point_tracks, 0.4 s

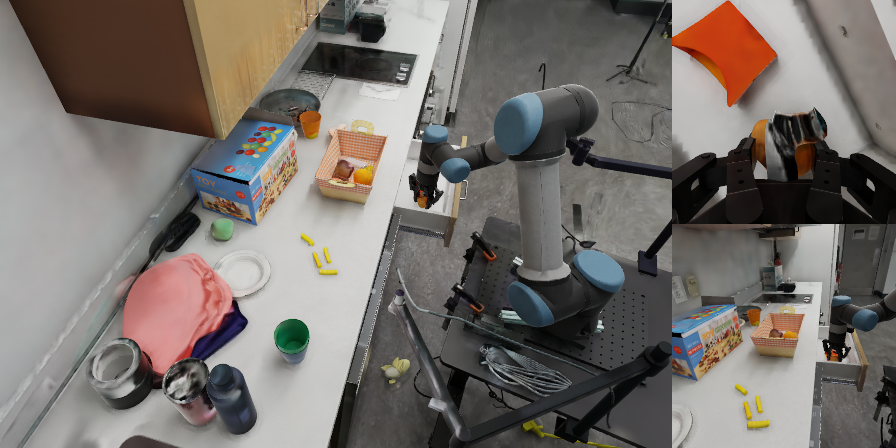R 307 -81 1571, 0 68 73, 69 53 -49, 42. Camera 1188, 0 -68 -73
0: (427.5, 175.5, 1.483)
1: (415.8, 196.8, 1.586)
2: (429.5, 205.7, 1.556)

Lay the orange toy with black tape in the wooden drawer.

0: (426.5, 181.0, 1.500)
1: (419.2, 204.6, 1.593)
2: (424.1, 207.8, 1.582)
